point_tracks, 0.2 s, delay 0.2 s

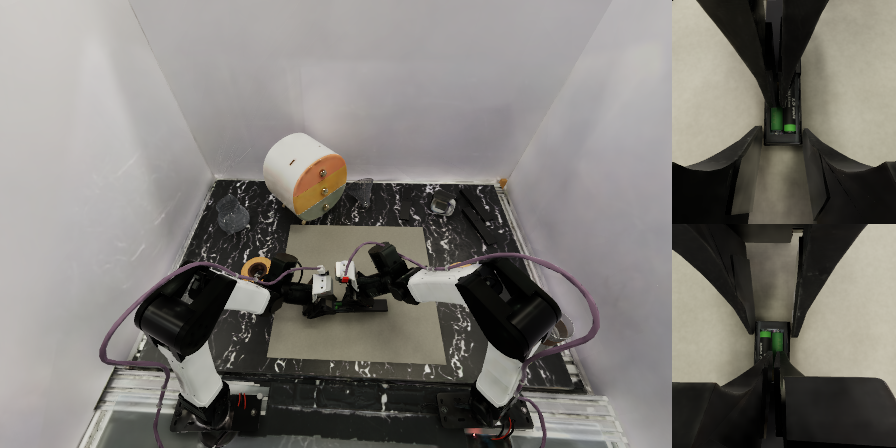R 24 217 826, -84 35 42, -2 -78 62, 3. L -8 230 833, 93 23 30, 1 79 -62, 34. Camera 817, -3 -62 -78
0: (382.8, 290.0, 0.776)
1: (344.5, 304.9, 0.819)
2: (344.2, 297.1, 0.833)
10: (292.2, 298.4, 0.796)
11: (333.2, 313.9, 0.816)
12: (333.1, 295.9, 0.849)

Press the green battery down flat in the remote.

0: (383.9, 287.5, 0.767)
1: (344.6, 301.6, 0.810)
2: (344.3, 293.9, 0.823)
10: (292.5, 298.7, 0.796)
11: (333.5, 311.3, 0.821)
12: (333.4, 298.6, 0.844)
